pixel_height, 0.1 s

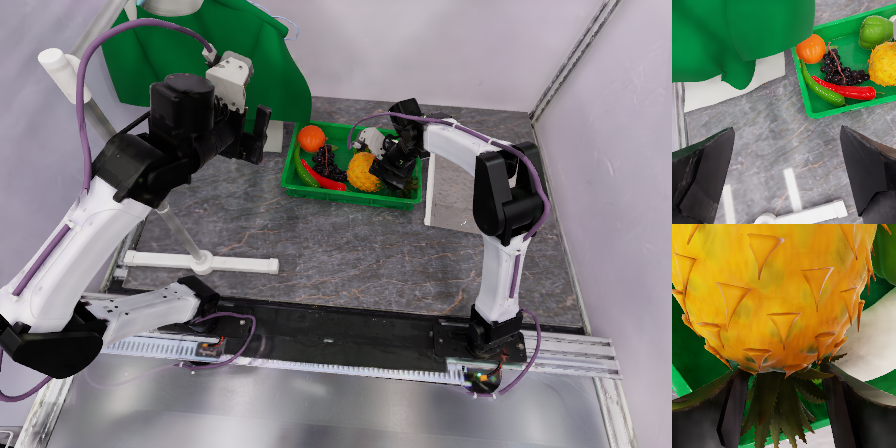R 172 779 580, -28 93 25, 38 -13 92, 58. L -163 486 470, 23 41 88, 94 15 -31, 84. Camera 837, 2 87 49, 100 -2 0

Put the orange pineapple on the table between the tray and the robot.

R395183049497500499499 L240128351
